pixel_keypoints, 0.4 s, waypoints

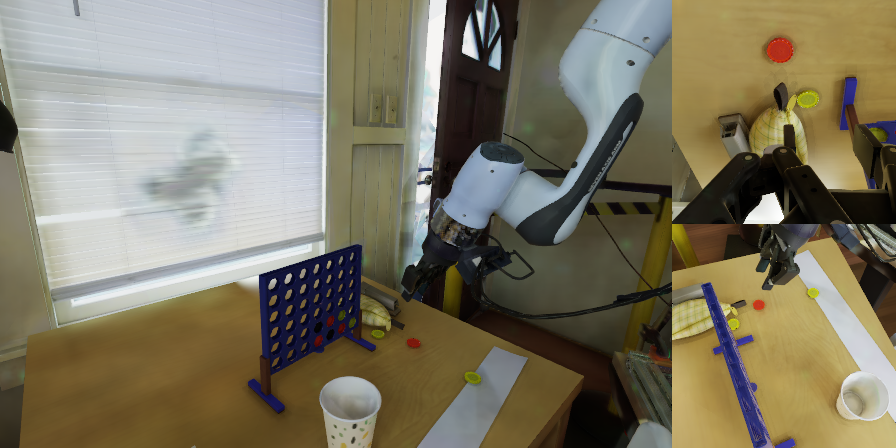R 170 148 752, -29 77 56, -76 17 -62, 47. Camera 479, 1 -97 -25

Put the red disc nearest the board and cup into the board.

R588562607586624563570635571
